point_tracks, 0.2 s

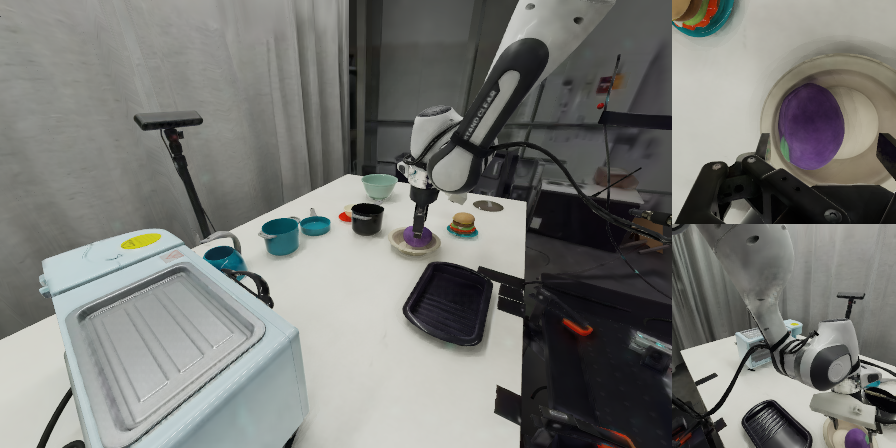R 255 11 766, 13 75 65, -36 65 -67, 88. Camera 442, -3 -89 -46
0: (423.3, 195.6, 0.688)
1: (421.7, 216.6, 0.802)
2: (416.9, 239.9, 0.730)

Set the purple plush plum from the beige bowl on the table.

0: (421.1, 203.2, 0.709)
1: (419.9, 222.7, 0.823)
2: (414.8, 245.9, 0.751)
